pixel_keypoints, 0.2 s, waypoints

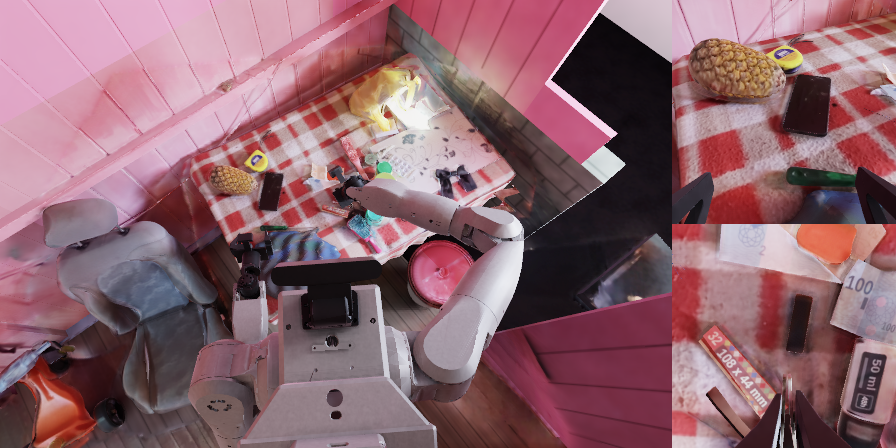R 31 -102 1408, -17 6 98, 83 -53 18, 9. L -285 37 1301, -9 -75 66, 99 -10 3, 88. Camera 1365, -2 -35 -94

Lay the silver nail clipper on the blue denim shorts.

R509460488500469489505465488
